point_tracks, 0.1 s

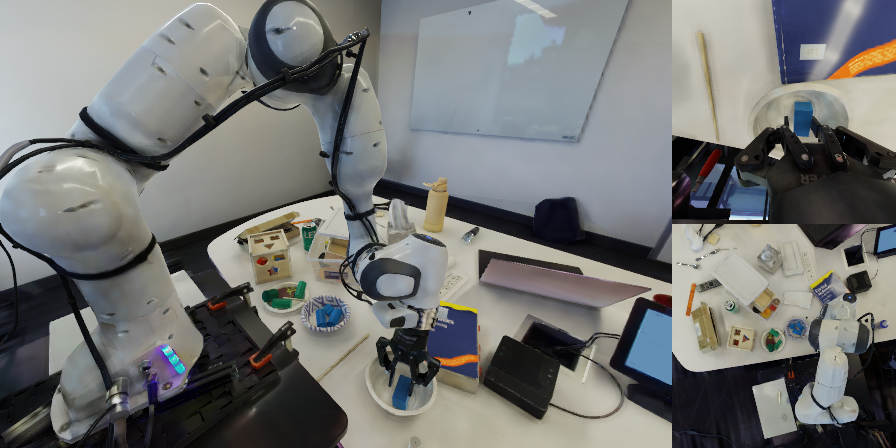R 146 361 606, -10 97 24, 86 20 -46, 42. Camera 631, -2 -90 -44
0: (410.1, 338.6, 0.578)
1: (388.1, 378.5, 0.620)
2: (414.9, 391.6, 0.592)

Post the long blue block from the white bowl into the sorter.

0: (411.8, 341.7, 0.581)
1: (390.7, 381.4, 0.624)
2: (417.8, 394.3, 0.595)
